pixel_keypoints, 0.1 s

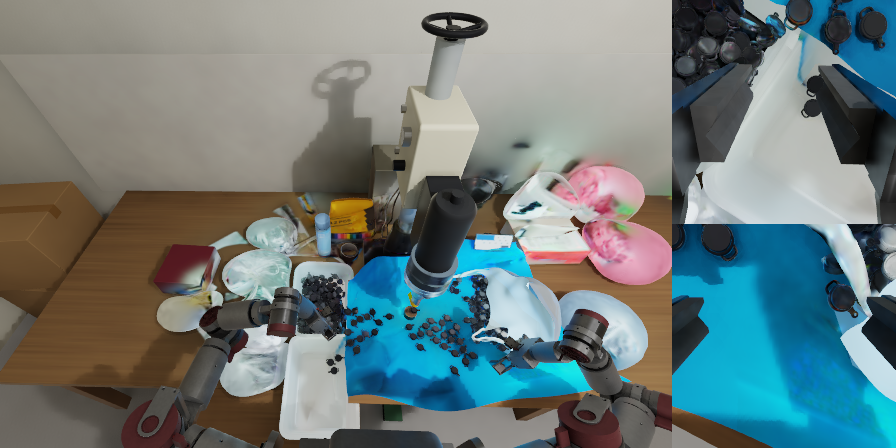R 546 432 1028, -1 41 91, 79 -56 26, 82. L -25 360 1064, 28 52 80, 54 60 -58, 37. Camera 1222, -1 -66 -75

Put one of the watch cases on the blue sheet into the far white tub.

R683693500 L501639506516662506509645502
